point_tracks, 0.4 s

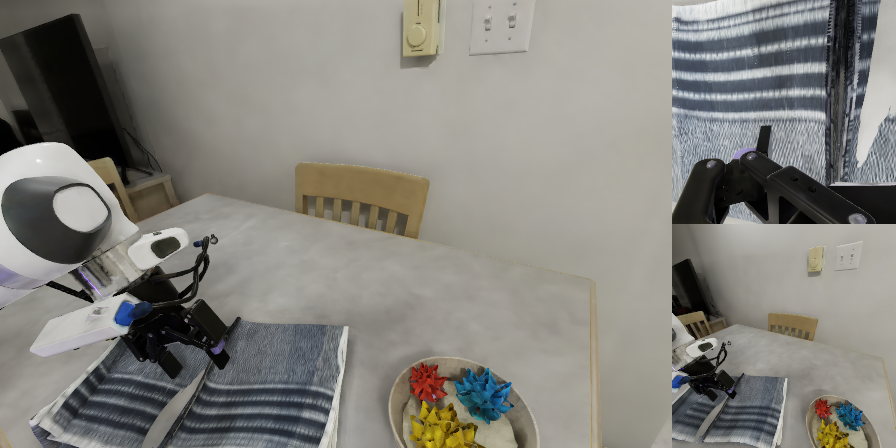R -198 214 486, 41 84 34, -89 30 34, 89. Camera 429, -9 -89 -45
0: (151.4, 307.7, 0.445)
1: (229.7, 364.3, 0.467)
2: (174.0, 375.4, 0.504)

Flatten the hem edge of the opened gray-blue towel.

0: (137.1, 300.9, 0.450)
1: (216.4, 355.8, 0.474)
2: (161.9, 367.7, 0.510)
